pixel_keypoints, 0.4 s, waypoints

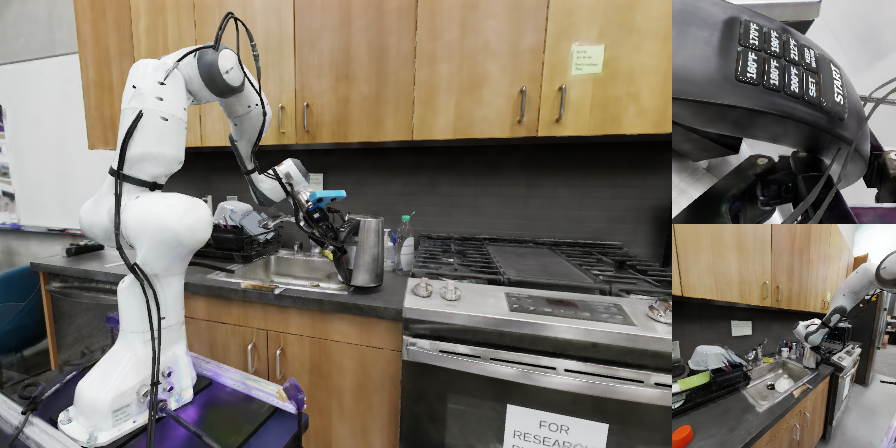R 11 87 994, 54 75 -38, -66 10 -75, 30. Camera 501, 0 -99 -14

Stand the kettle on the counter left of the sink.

R433478526460514536456516557
